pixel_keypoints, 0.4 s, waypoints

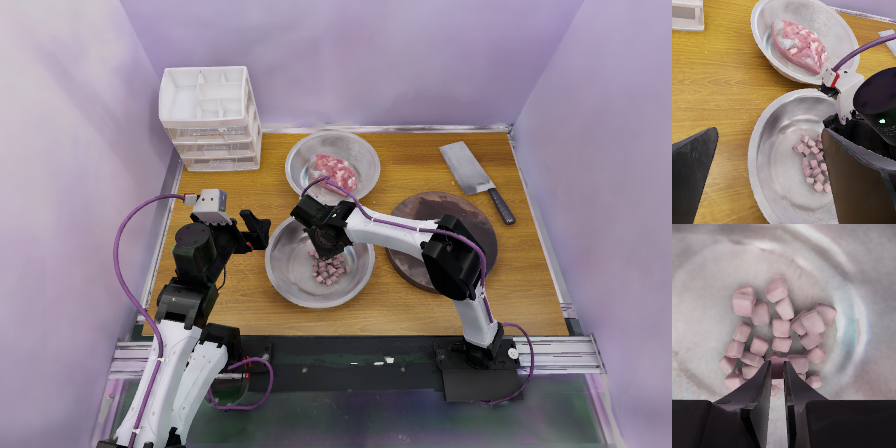R -25 79 1000, -18 17 97, 88 -42 24, 9. L -196 -6 830, 24 -69 68, 94 -1 -34, 86. Camera 965, 0 -50 -87

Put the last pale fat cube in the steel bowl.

R490535502478540504486535502 L390557500434496499394497500
